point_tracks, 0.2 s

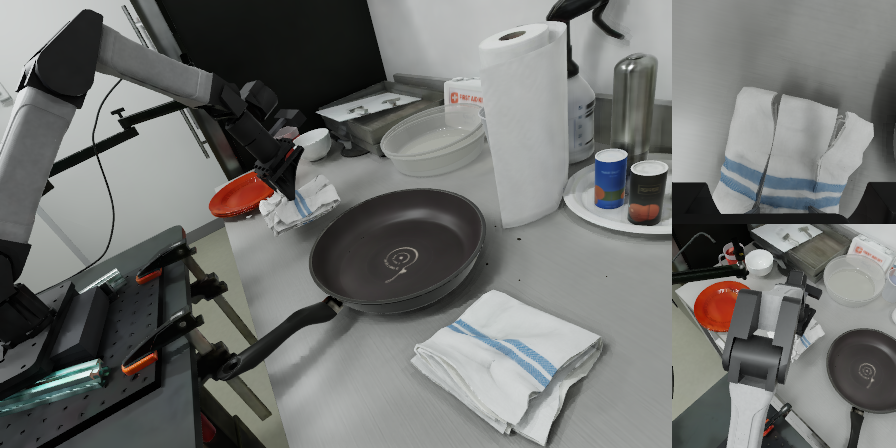R -114 -65 848, 58 57 58, 54 25 -80, 39. Camera 445, -33 -79 -51
0: (247.5, 159.7, 0.778)
1: (280.2, 192.7, 0.871)
2: (291.5, 197.7, 0.824)

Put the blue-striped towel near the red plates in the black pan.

0: (242.9, 146.7, 0.766)
1: (281.4, 181.0, 0.845)
2: (285.3, 182.6, 0.829)
